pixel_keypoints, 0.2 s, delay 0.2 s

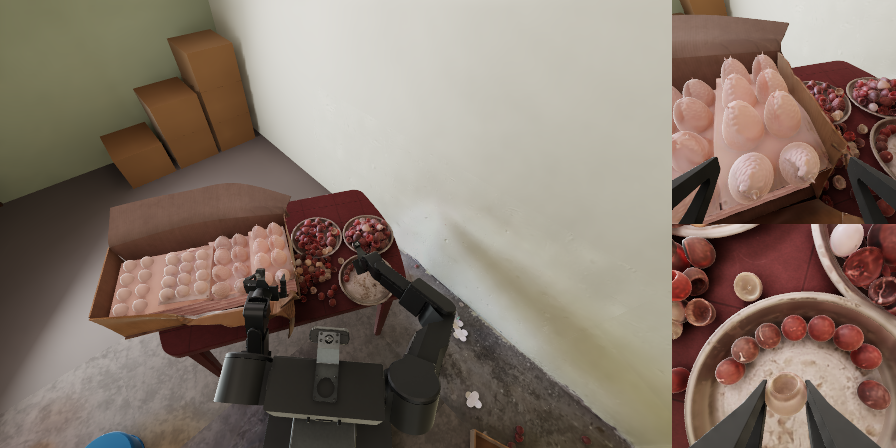R 110 198 1289, -21 29 93, 89 -35 30, 29. L -244 193 1023, 4 -50 87, 100 4 -3, 99. Camera 1204, 1 -63 -78

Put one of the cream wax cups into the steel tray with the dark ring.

R544572473530579476537575474
